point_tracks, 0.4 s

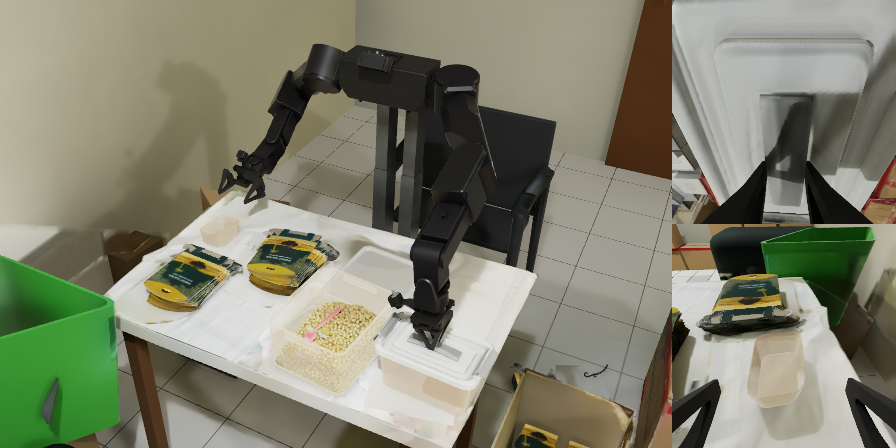R -315 -88 2173, -52 71 -48, -84 -31 45, 99. L 220 265 1598, 9 88 47, 51 -44 73, 29. Camera 1263, 0 -83 -56
0: (255.8, 169.1, 2.230)
1: (248.6, 201.1, 2.146)
2: (218.7, 189.9, 2.199)
10: (432.3, 297.4, 1.541)
11: (438.0, 335.4, 1.616)
12: (429.0, 347.8, 1.580)

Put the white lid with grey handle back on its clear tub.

0: (255.9, 169.1, 2.230)
1: (248.9, 201.2, 2.146)
2: (218.7, 189.9, 2.200)
10: (432.1, 297.0, 1.540)
11: (441.2, 331.2, 1.625)
12: (426.3, 351.4, 1.567)
